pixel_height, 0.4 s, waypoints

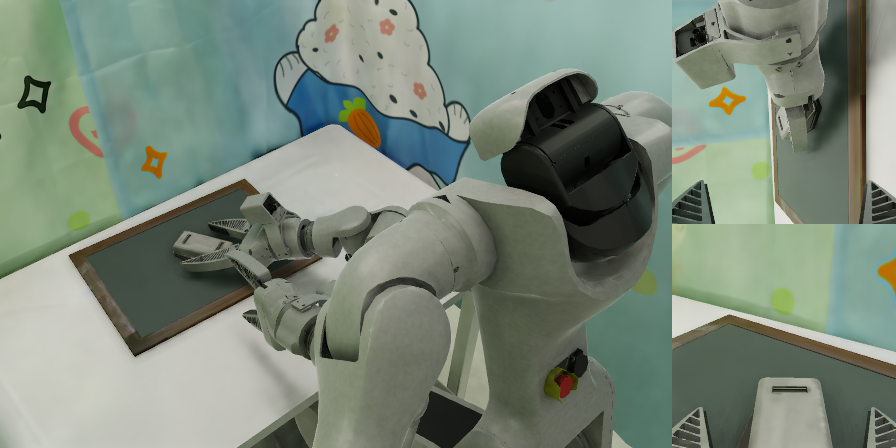R -259 932 966, -88 37 30, 32 0 95, 103. L -153 835 772, -56 37 74, 19 93 -32, 101. Camera 961, 0 67 74, 100 0 0

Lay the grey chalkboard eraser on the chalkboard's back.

R202244037500499501504 L242285126500500500501
